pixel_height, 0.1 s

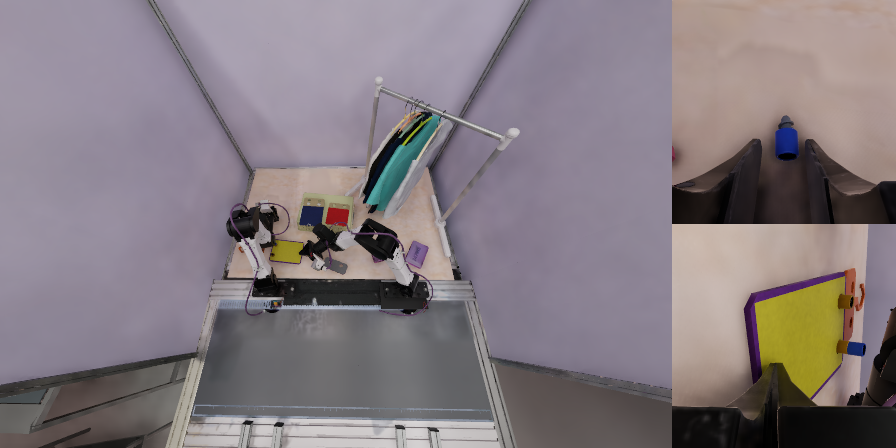R -202 943 337, -81 43 -40, -52 -85 12, 0. L -396 945 607, -11 15 98, 99 0 11, 32. Camera 962, -3 88 47, 100 3 0

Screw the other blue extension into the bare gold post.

R303254012499501496500 L272210015499501500500
